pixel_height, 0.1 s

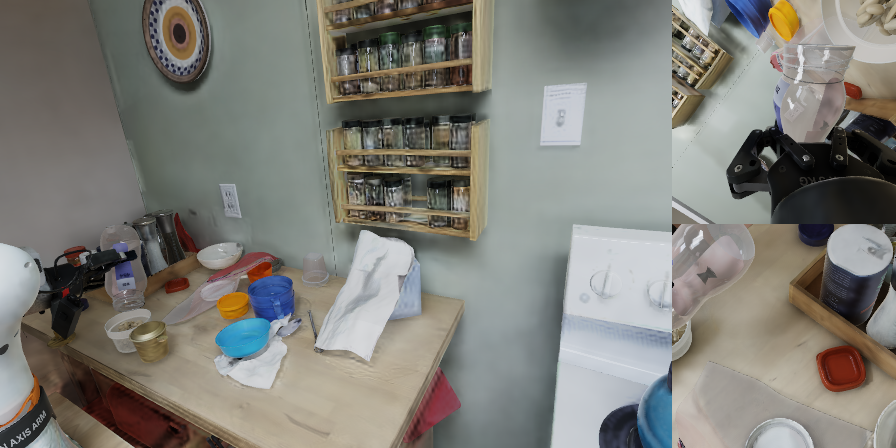R -521 342 825, 61 11 78, -64 65 41, 72. Camera 516, -3 34 94, 100 10 0

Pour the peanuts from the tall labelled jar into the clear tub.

R135261171482493478478
